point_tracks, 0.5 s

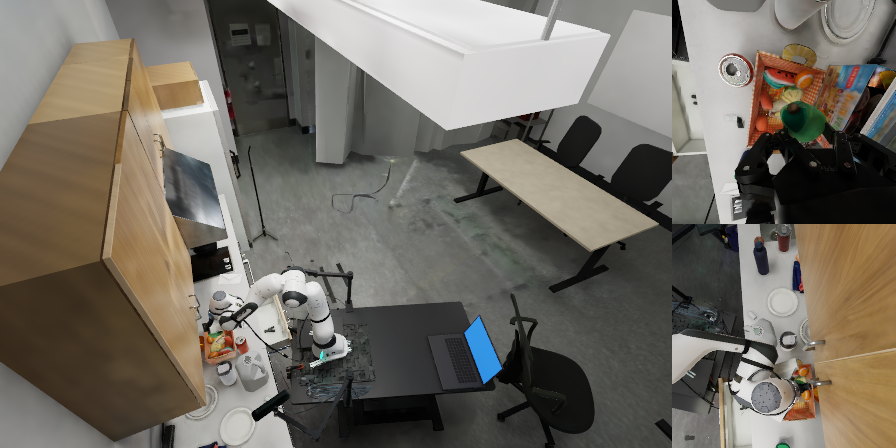R -713 623 1981, -29 74 61, -81 16 -57, 61. Camera 2001, 0 -74 -67
0: (215.6, 319.0, 1.907)
1: (221.2, 328.3, 2.004)
2: (207.1, 332.9, 1.958)

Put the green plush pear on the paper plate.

0: (219.1, 328.7, 1.824)
1: (221.9, 339.4, 1.908)
2: (214.3, 342.0, 1.886)
